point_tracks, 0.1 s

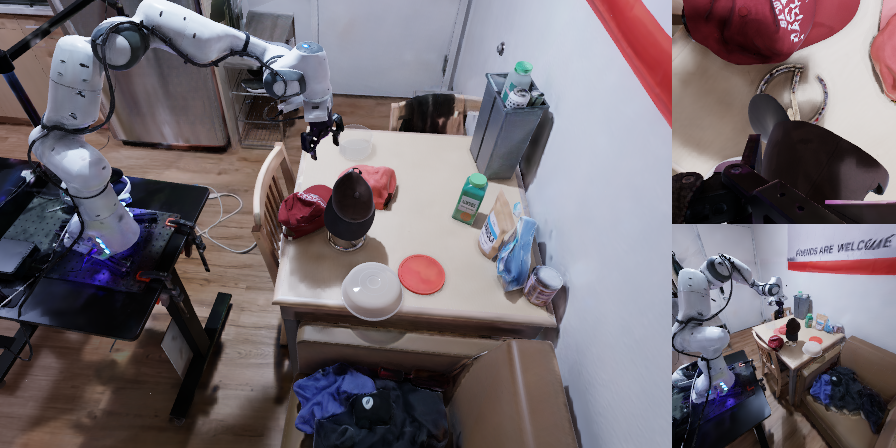R -33 -225 1389, 10 67 73, 74 -54 40, 88. Camera 1253, 1 -64 -77
0: (320.7, 119.9, 1.301)
1: (312.3, 160.5, 1.367)
2: (338.1, 144.2, 1.410)

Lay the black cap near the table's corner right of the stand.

0: (334.3, 118.0, 1.269)
1: (323.7, 160.6, 1.326)
2: (351.7, 146.7, 1.370)
